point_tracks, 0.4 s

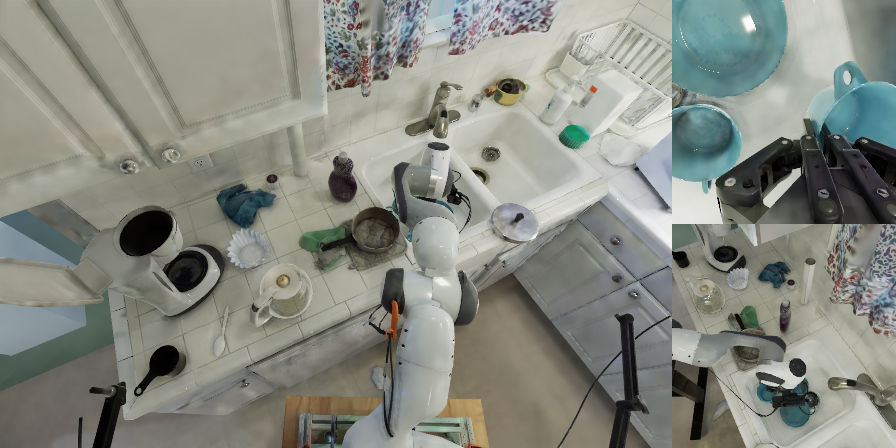R 318 -1 1269, 1 69 72, 4 72 -69, 3. Camera 1205, -1 -51 -86
0: (425.6, 200.4, 1.182)
1: (419.3, 221.6, 1.277)
2: (420.5, 226.1, 1.261)

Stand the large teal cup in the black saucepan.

0: (432.0, 187.0, 1.119)
1: (424.4, 209.8, 1.215)
2: (425.6, 213.8, 1.202)
